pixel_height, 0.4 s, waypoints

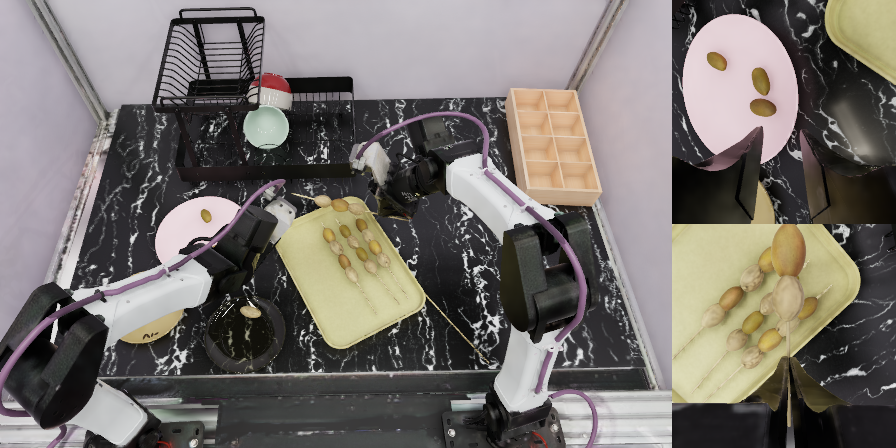R 79 829 545, -64 75 19, 26 -2 97, 1. L -193 860 479, -3 68 73, 78 47 -40, 30. Camera 956, -1 85 53, 100 1 0

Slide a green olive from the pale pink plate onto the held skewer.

R384213129498501501499 L225246085498413469500
